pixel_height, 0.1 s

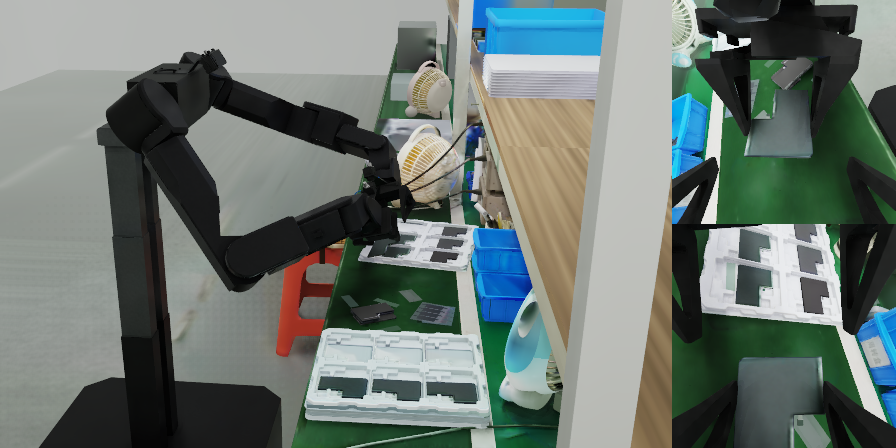R 116 686 1776, 43 67 60, 90 -30 -31, 65. L 118 663 1827, -2 58 -82, -90 34 26, 99. Camera 805, 0 34 94, 100 0 0

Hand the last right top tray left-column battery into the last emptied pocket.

R384232133500497496487 L386225136502498500501
